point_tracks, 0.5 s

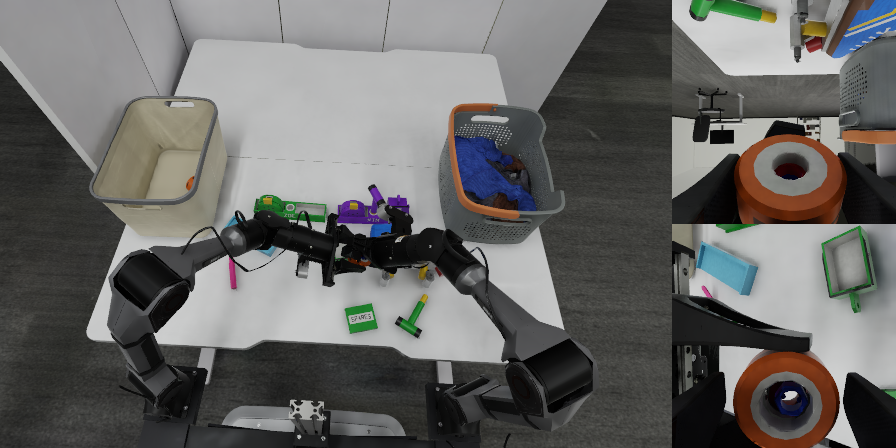R 53 71 853, -58 15 80, 79 33 51, 71. L 51 72 856, 89 27 37, 6 -87 49, 54. Camera 973, 2 -51 -86
0: (398.3, 250.9, 0.756)
1: (343.7, 249.7, 0.829)
2: (375.1, 261.8, 0.876)
10: (309.7, 242.8, 0.812)
11: (359.6, 241.7, 0.875)
12: (358.7, 271.8, 0.838)

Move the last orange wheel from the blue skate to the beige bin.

0: (413.8, 249.6, 0.725)
1: (355.6, 248.8, 0.798)
2: (387.8, 261.5, 0.844)
10: (309.7, 242.8, 0.812)
11: (359.5, 244.0, 0.872)
12: (358.8, 269.3, 0.841)
